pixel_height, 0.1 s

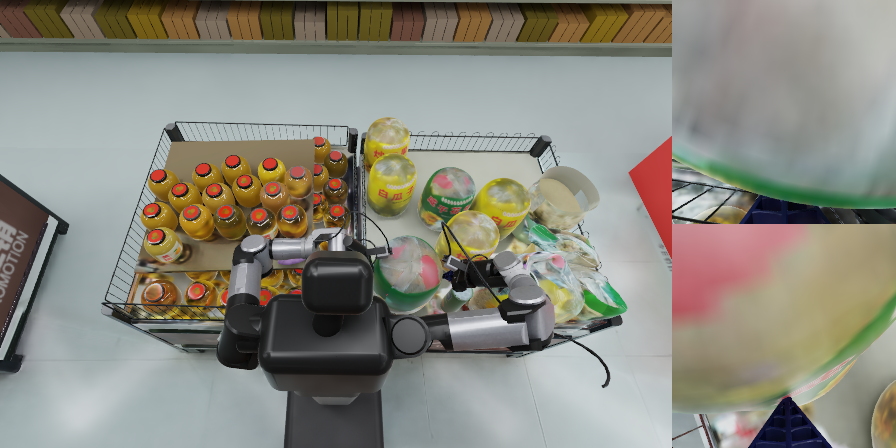R 403 1228 462, -54 80 26, 40 -2 92, 0. L 148 1236 493, 54 84 7, 14 0 -99, 0. Camera 1480, 0 87 49, 100 0 0

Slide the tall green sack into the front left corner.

R439279254498498502500 L377268252501501497500
